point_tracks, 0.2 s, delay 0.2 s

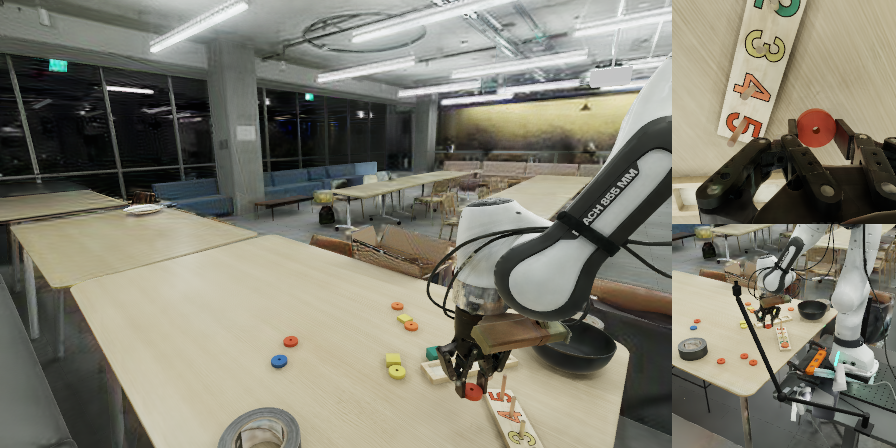R 246 298 594, 3 97 24, -98 8 -20, 37. Camera 498, -1 -97 -25
0: (475.9, 328.7, 0.566)
1: (484.7, 385.0, 0.600)
2: (457.1, 390.6, 0.589)

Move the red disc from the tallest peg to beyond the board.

0: (469.7, 343.8, 0.577)
1: (474.8, 398.8, 0.610)
2: (453.1, 402.9, 0.601)
